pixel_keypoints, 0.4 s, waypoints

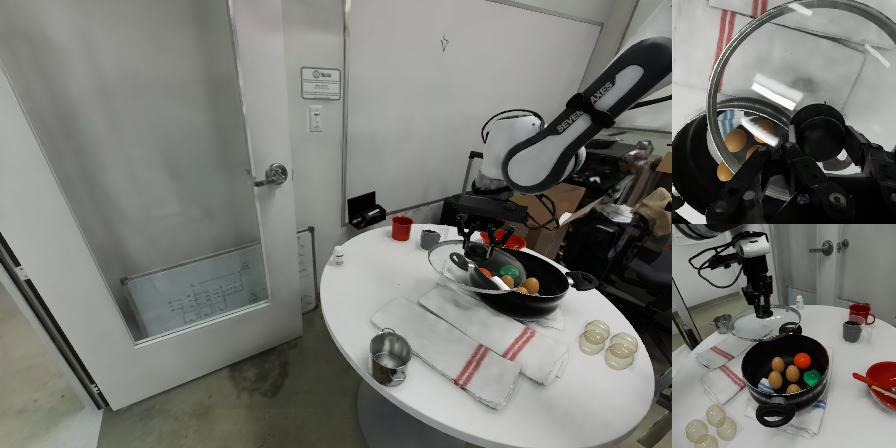R 382 72 731, 1 90 45, -82 -25 52, 46. Camera 582, 1 -89 -45

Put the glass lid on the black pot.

R711455521700518535690514505
